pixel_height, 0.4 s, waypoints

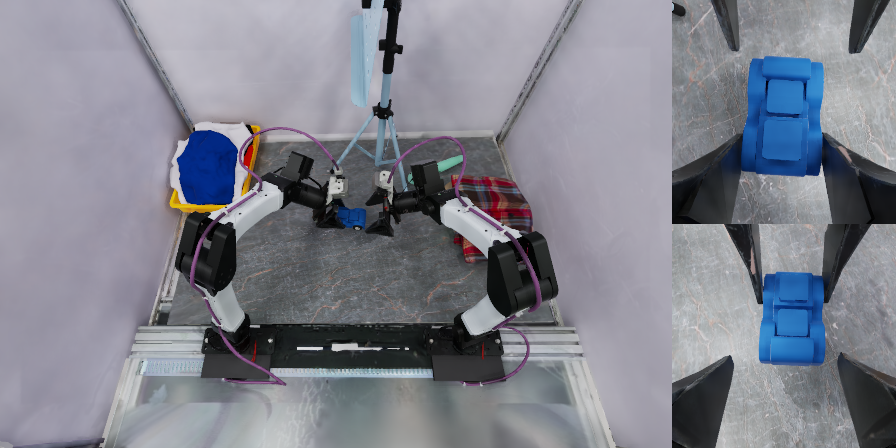R 60 790 475, -93 37 7, 7 -1 100, 84. L -13 810 489, 86 51 -5, -5 -2 -100, 59. Camera 957, -3 87 50, 100 4 0

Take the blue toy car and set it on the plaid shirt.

R362217150497504499500 L342215148500500500460
